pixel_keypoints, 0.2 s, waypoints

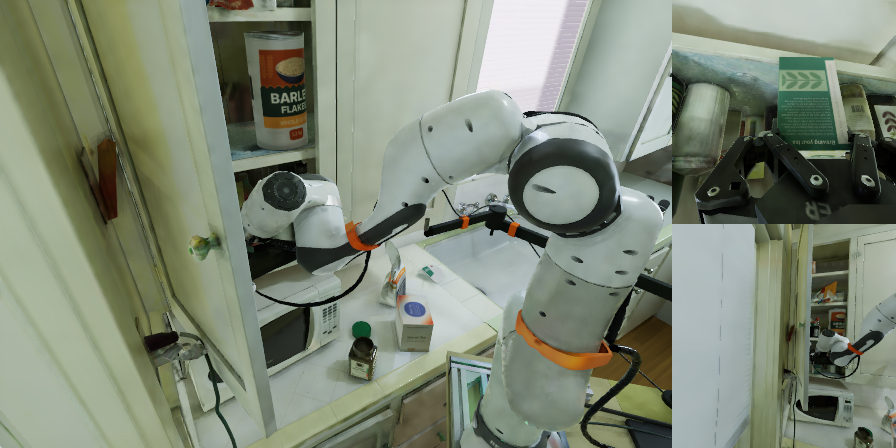R -237 51 852, -45 30 84, -78 32 -53, 62. Camera 940, 0 -86 -51

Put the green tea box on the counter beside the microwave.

R446516464445530468417545473
